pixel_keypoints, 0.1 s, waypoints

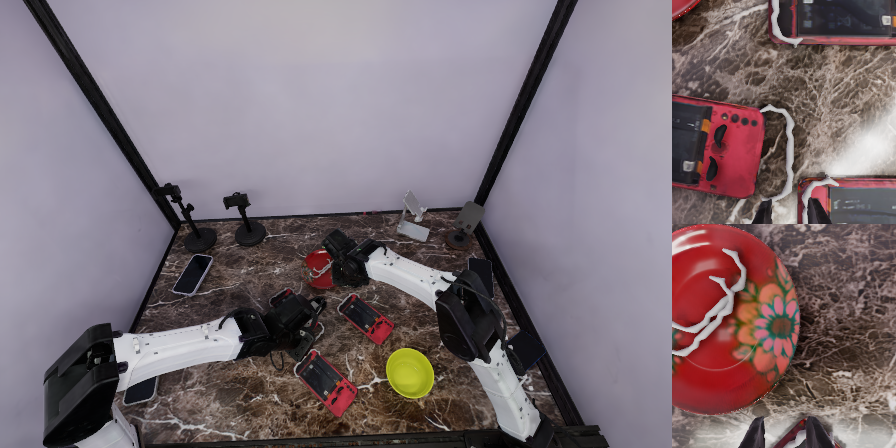R 33 161 893, -8 32 94, 100 4 7, 24. L -78 295 771, 32 35 88, 76 46 -46, 24. Camera 826, -3 -68 -73

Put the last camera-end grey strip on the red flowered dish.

R530587445522598455538613431 L457662528484673522471655526
